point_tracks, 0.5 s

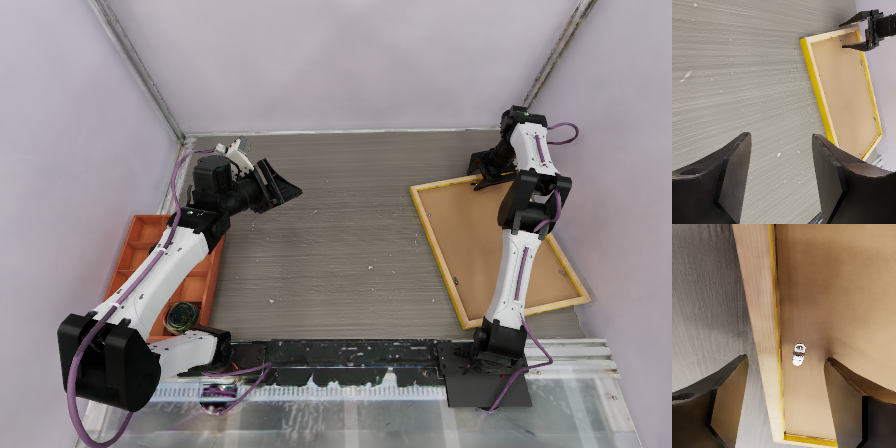R 430 -138 1025, 5 38 92, 20 90 -38, 58. L -108 -72 770, 60 -40 69, 67 -22 -71, 48. Camera 859, -2 -50 -87
0: (490.9, 157.2, 0.914)
1: (471.6, 168.5, 1.040)
2: (480.6, 190.1, 1.011)
10: (248.5, 212.2, 0.687)
11: (297.8, 188.3, 0.746)
12: (281.0, 196.6, 0.794)

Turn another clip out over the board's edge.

0: (486.8, 159.2, 0.930)
1: (468.9, 172.8, 1.052)
2: (476.1, 190.0, 1.027)
10: (248.5, 212.1, 0.687)
11: (297.9, 188.3, 0.746)
12: (281.0, 196.6, 0.794)
